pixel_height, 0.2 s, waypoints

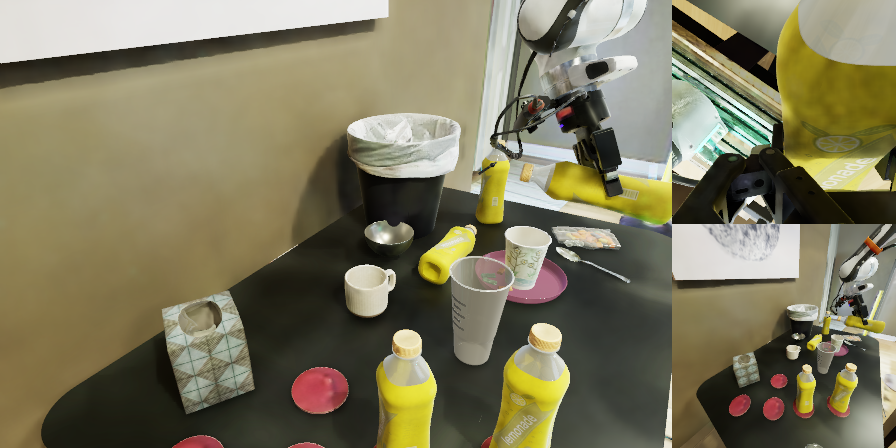R 435 301 652, 24 84 -49, 28 43 86, 61. Camera 564, -2 46 89, 100 5 0

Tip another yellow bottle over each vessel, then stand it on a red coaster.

R602193277490488510460
